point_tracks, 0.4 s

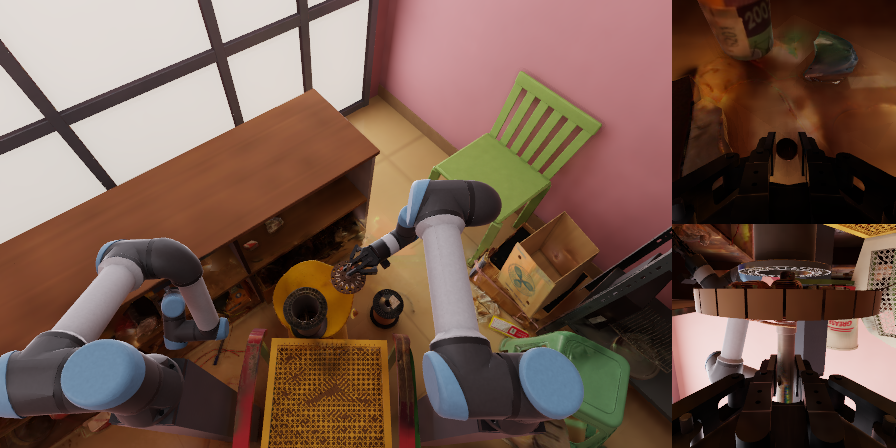R 47 160 1374, -83 48 -29, 56 71 -43, 15. L -666 278 1612, -37 -1 93, 80 -51 31, 19. Camera 1588, 0 -51 -86
0: (376.8, 252.6, 1.409)
1: (346.7, 265.9, 1.382)
2: (352.4, 273.4, 1.367)
10: (173.9, 296.9, 1.501)
11: (178.7, 288.8, 1.618)
12: (169.8, 294.2, 1.606)

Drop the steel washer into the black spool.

0: (376.8, 252.6, 1.409)
1: (347.9, 267.4, 1.379)
2: (351.2, 271.8, 1.370)
10: (174.7, 297.9, 1.495)
11: (178.1, 290.8, 1.610)
12: (173.5, 293.4, 1.604)
